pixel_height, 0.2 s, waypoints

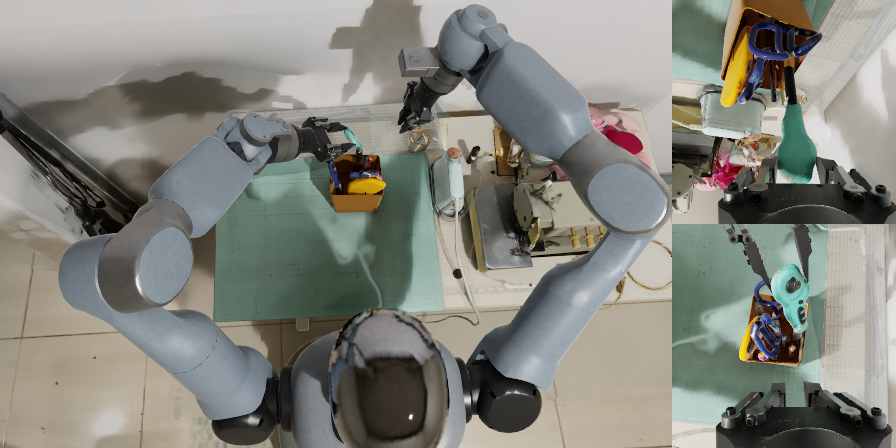R 132 955 515, -26 97 -3, -13 -1 99, 19. L 16 959 494, 65 65 39, -43 -12 90, 40. Camera 1267, -1 96 29, 100 1 0

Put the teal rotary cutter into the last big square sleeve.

R401127312500500500501 L348140297499500500460
